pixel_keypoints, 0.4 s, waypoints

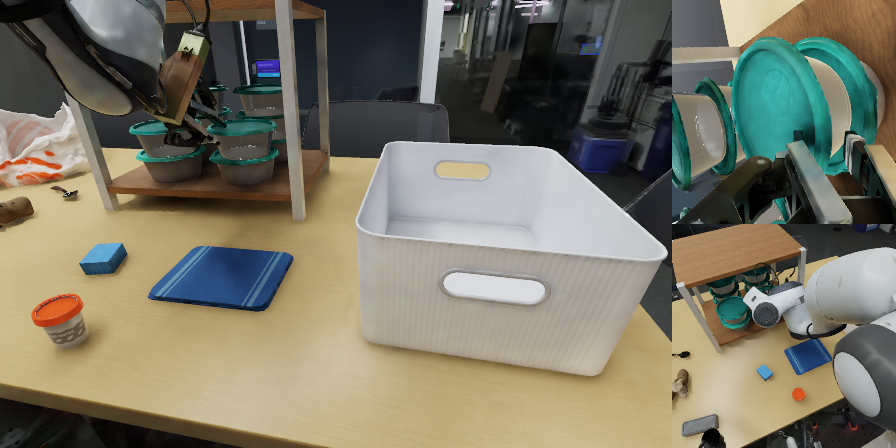R -237 -181 709, 39 25 88, -29 95 -14, 34. Camera 338, -2 -89 -46

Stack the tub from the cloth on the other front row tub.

R277280353351305381332380372
